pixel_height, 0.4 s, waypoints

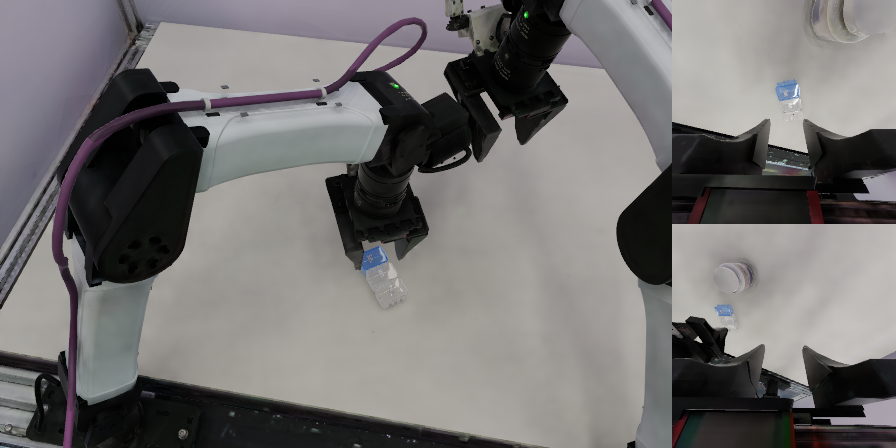R 203 521 470, -12 98 17, 90 3 44, 59. L 49 621 365, -6 98 17, 97 1 26, 53. Camera 699, -1 84 55, 100 1 0

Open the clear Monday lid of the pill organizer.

R500141177500500500499 L373248090507546496499
